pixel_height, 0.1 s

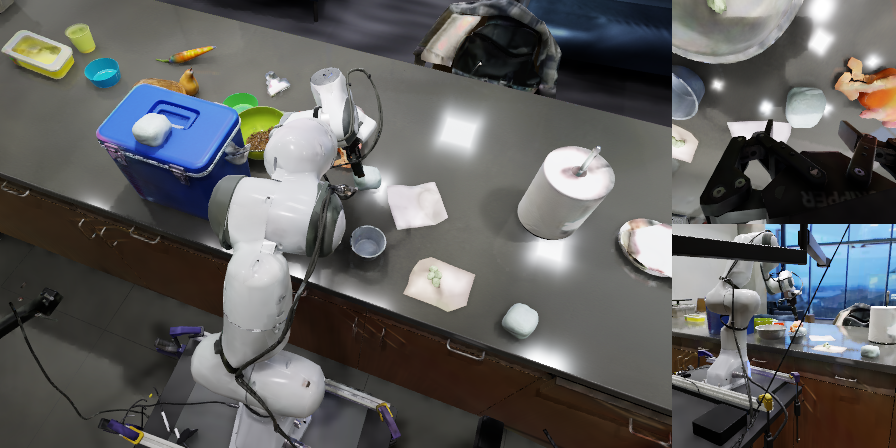R 66 1032 823, 26 96 2, -13 1 99, 88. Camera 1141, 0 86 52, 100 0 0

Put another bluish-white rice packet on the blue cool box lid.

R360162110502498498501
